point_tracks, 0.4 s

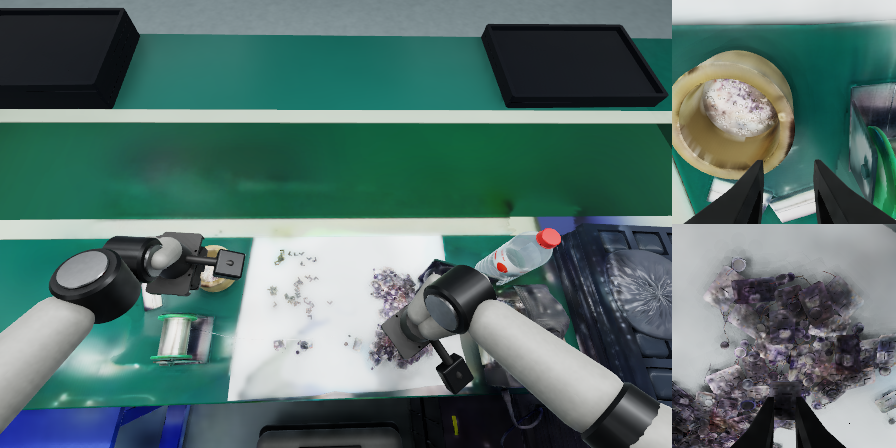R 132 203 584, -2 44 90, -83 50 -26, 11. L -259 99 573, -2 43 90, -5 90 -43, 26. Camera 666, 2 -43 -90
0: (422.4, 321.3, 0.477)
1: (411.7, 326.4, 0.588)
2: (399.1, 335.9, 0.580)
10: (165.7, 255.5, 0.464)
11: (193.5, 289.3, 0.563)
12: (199.5, 265.3, 0.582)

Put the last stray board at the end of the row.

0: (379.0, 325.8, 0.470)
1: (375.2, 329.9, 0.581)
2: (364.0, 338.4, 0.575)
10: (165.7, 255.4, 0.464)
11: (193.6, 289.0, 0.563)
12: (199.5, 265.3, 0.582)
